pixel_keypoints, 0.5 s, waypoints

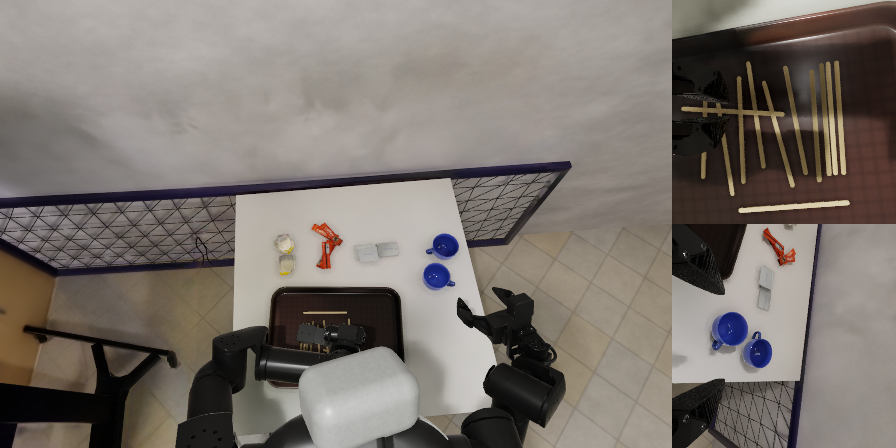R 369 181 1099, -22 -44 87, 96 -26 11, 92. L 29 389 1239, 1 44 90, 18 -88 43, 14. Camera 1316, -1 -44 -90

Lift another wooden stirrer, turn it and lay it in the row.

L511683509511682510509704507
